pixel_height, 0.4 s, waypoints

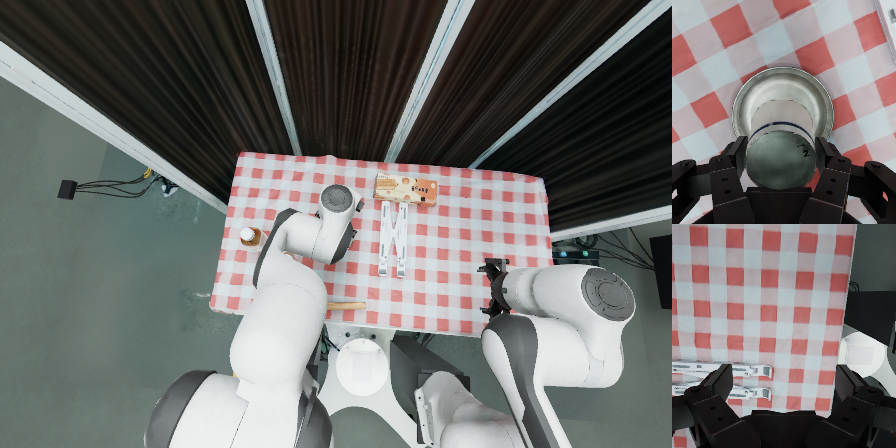R 371 718 -6, 0 100 1, -3 1 -100, 85. L 6 910 186, 0 100 0, 85 0 -53, 55. Camera 1025, 1 98 22, 100 -1 0

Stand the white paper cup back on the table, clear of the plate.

L303221113500500500500
